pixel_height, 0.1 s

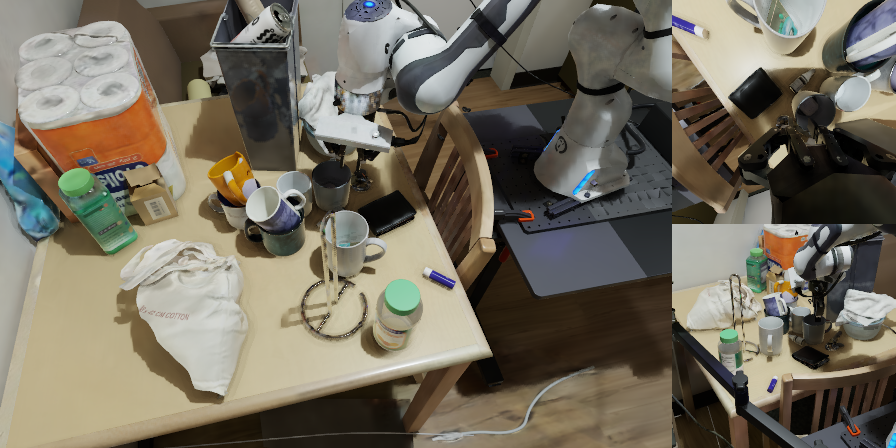R 24 674 656, -6 100 2, -98 -7 20, 31. Camera 802, -1 81 59, 100 1 0

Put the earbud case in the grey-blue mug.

R350169113500506500501
